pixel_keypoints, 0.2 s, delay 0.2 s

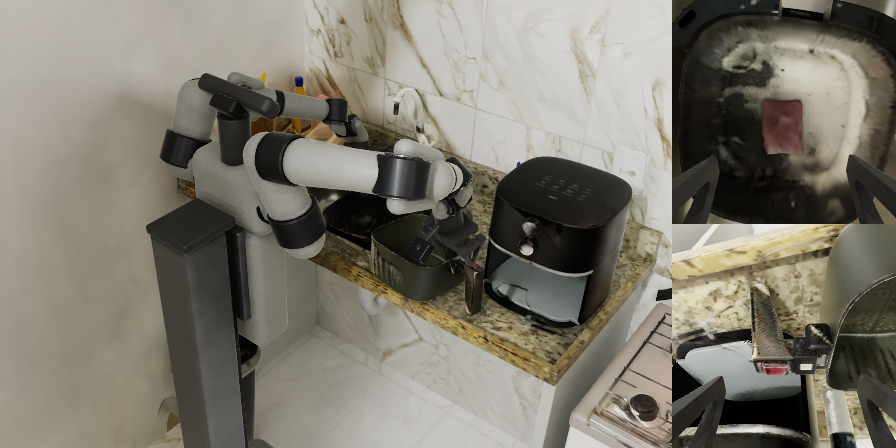R 258 59 1710, 25 66 70, -63 -44 64, 87. L 93 -102 2129, 27 87 42, -49 50 -71, 81. Camera 1337, 0 -83 -56

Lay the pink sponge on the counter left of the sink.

R616493515643566513606530515 L521398511520472512539444514
